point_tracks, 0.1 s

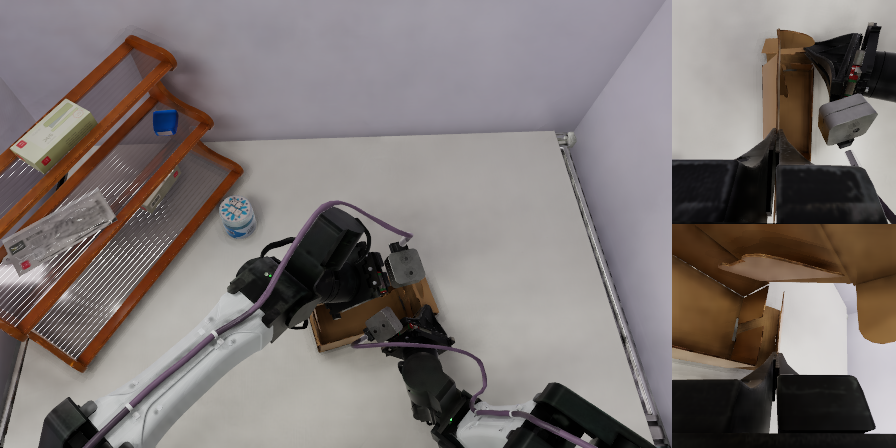R 157 155 889, -7 -73 67, 61 -57 -55, 2. L 42 102 782, 62 8 78, 28 91 -32, 2. Camera 918, 1 -46 -89
0: (438.0, 373.1, 0.808)
1: (419.5, 313.3, 0.895)
2: (428.1, 307.6, 0.883)
10: (312.2, 290.3, 0.688)
11: (364.5, 295.1, 0.778)
12: (360.5, 282.2, 0.785)

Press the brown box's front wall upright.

0: (434.2, 377.1, 0.815)
1: (419.7, 315.6, 0.899)
2: (427.6, 311.0, 0.888)
10: (311.3, 283.9, 0.692)
11: (363.4, 289.1, 0.782)
12: (359.8, 277.2, 0.788)
